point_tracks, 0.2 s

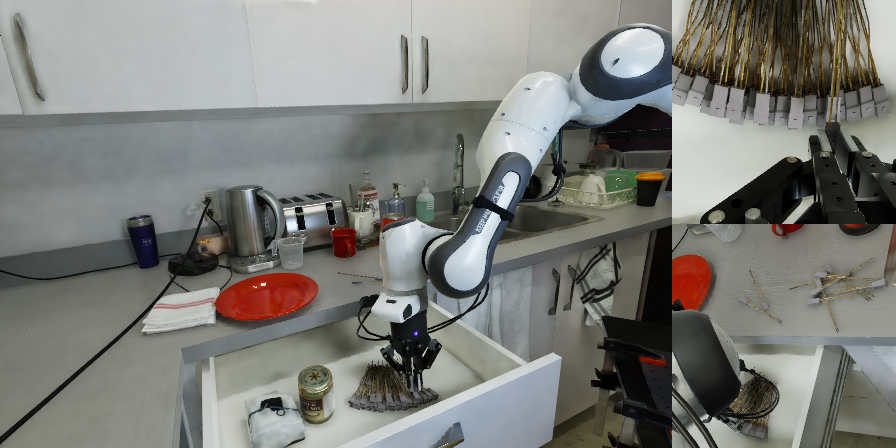R 164 335 680, 11 99 11, 99 -12 11, 11. Camera 383, -7 -97 -24
0: (409.2, 329.1, 0.666)
1: (407.0, 384.7, 0.678)
2: (421.0, 382.0, 0.681)

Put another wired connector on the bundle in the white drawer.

0: (406.5, 335.8, 0.673)
1: (405.4, 389.8, 0.687)
2: (414.6, 388.4, 0.688)
